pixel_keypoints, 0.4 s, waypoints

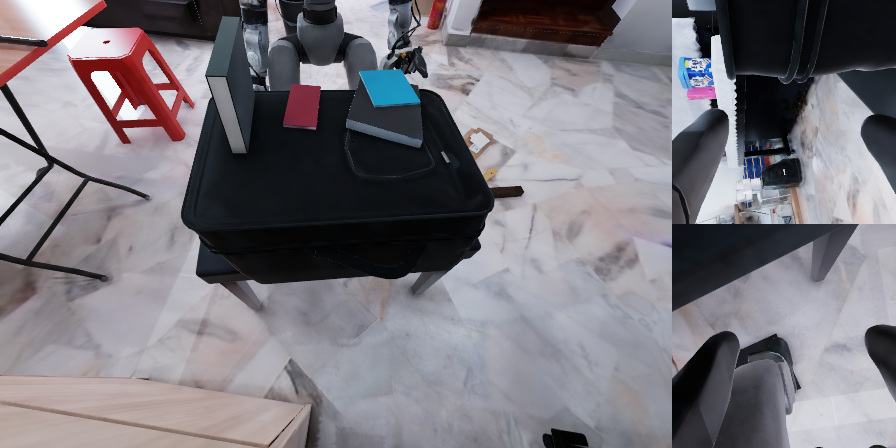R -234 -309 830, -9 84 53, -96 -21 17, 69. L 226 -376 735, 28 93 -25, -18 30 94, 69. Camera 1089, 1 -51 -86

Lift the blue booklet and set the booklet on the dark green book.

L555231492552290440561236445
